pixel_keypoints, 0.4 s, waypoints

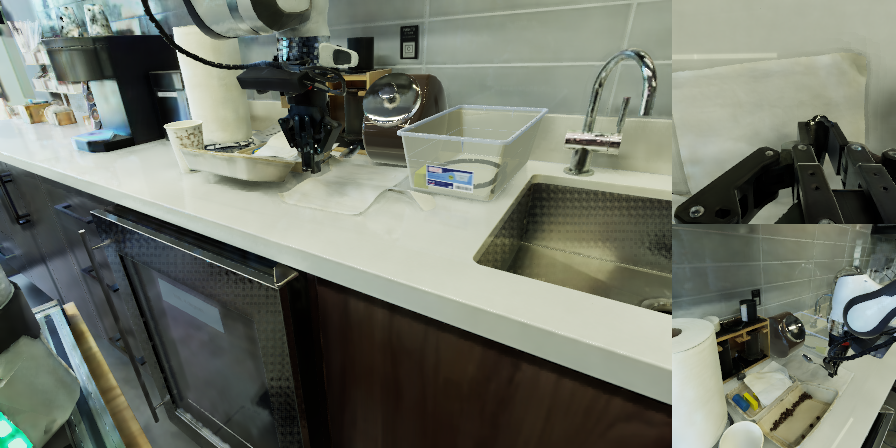R -46 -110 709, 3 90 43, -79 -24 57, 18. Camera 264, -6 -90 -43

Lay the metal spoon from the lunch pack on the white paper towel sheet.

R484334526493430531485429517
